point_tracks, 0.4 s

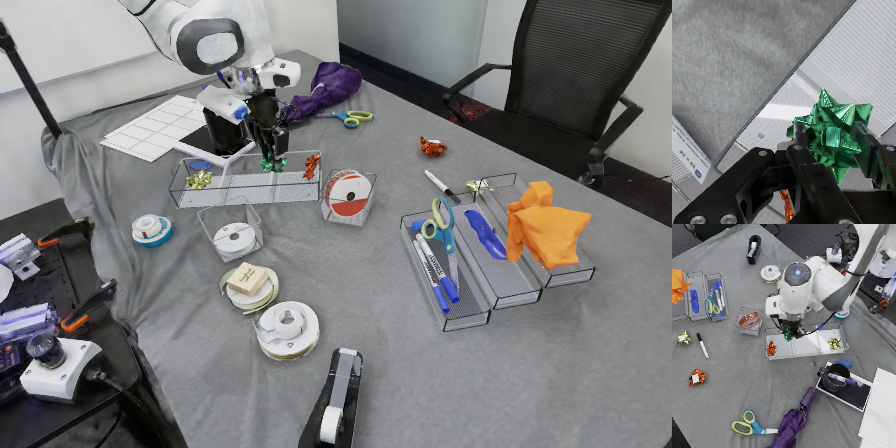R -137 -140 932, 10 77 63, -63 -44 64, 37. Camera 602, -6 -74 -67
0: (261.4, 108.0, 0.856)
1: (280.0, 164.4, 0.914)
2: (266.0, 155.4, 0.950)

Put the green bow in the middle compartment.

0: (239.9, 103.8, 0.858)
1: (253.9, 156.5, 0.932)
2: (249.1, 153.1, 0.944)
